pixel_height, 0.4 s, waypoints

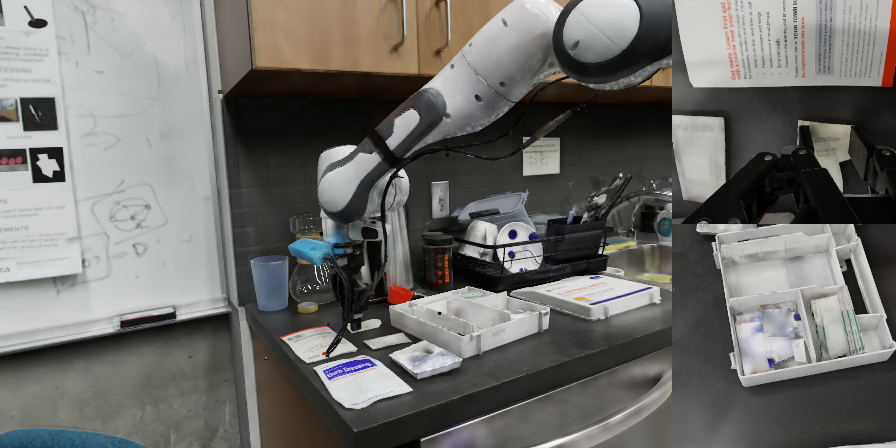R 14 300 830, 1 100 0, -42 0 91, 33. Camera 317, -1 12 99, 100 6 0

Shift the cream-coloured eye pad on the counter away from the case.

R351322014499499501512
